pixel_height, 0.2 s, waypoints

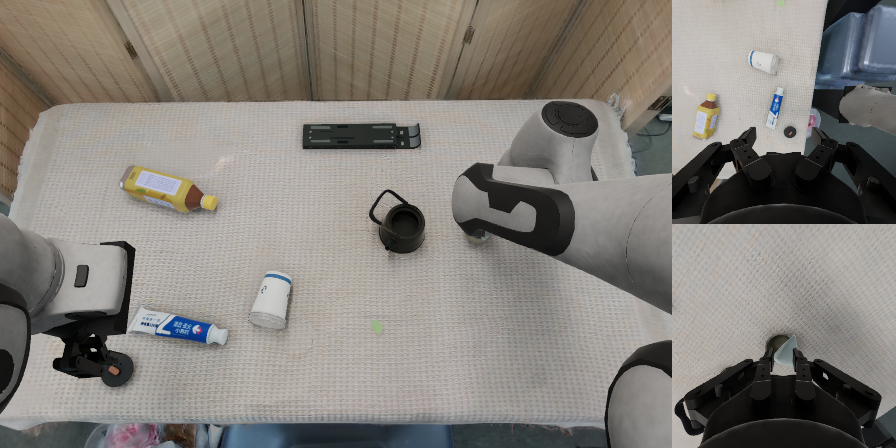R 288 777 331, 0 100 0, 70 0 -72, 28. L -295 559 99, 0 100 -1, 8 -1 -100, 85. Camera 855, -1 92 39, 100 2 0

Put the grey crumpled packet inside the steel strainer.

R489219072500500500472
